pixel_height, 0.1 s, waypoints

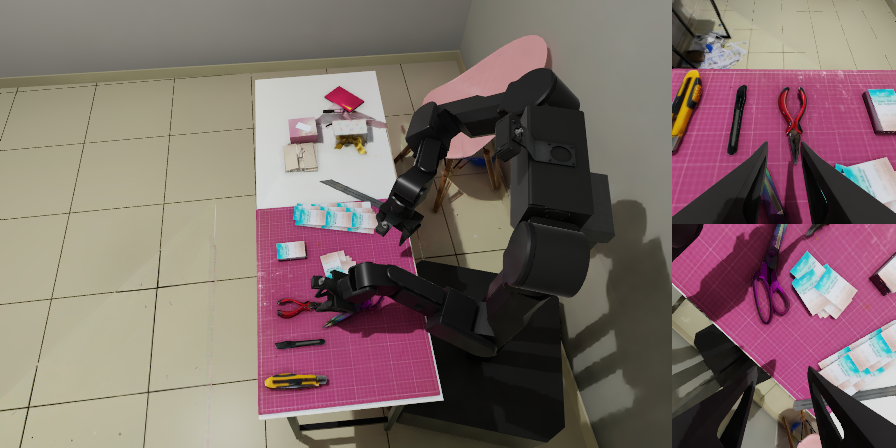R 151 1096 653, -18 96 -23, -77 1 63, 57. L -42 1154 487, -69 72 -5, -9 -1 100, 37. Camera 1223, 0 85 53, 100 0 0

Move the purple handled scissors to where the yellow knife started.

R374276084503509498502 L324341120499509506501
